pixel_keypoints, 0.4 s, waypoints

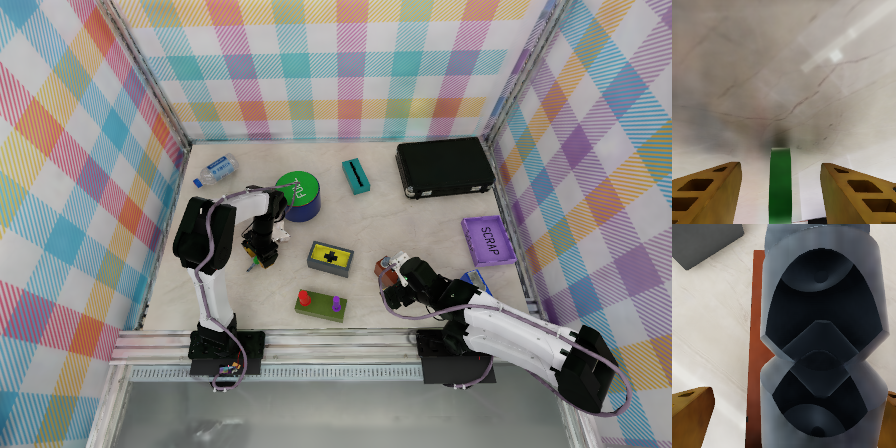R 177 166 951, -31 -2 95, 81 -53 26, 86. L -239 109 1034, -24 71 66, 73 58 -36, 45. Camera 967, -1 -50 -87

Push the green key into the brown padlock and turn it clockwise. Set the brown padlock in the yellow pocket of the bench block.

R585600500549602501575573499 L427513501429562503417544499
